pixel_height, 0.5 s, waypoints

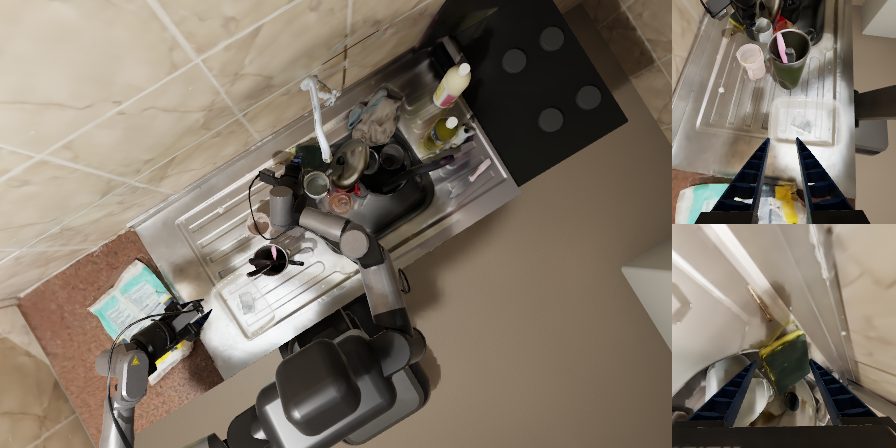R -124 1380 259, 10 78 61, 14 -62 77, 75. L -391 1202 -199, 44 82 37, 65 0 -76, 35. Camera 1423, 0 100 4, 100 0 0

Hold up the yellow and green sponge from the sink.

R302161013500500499501 L204307222
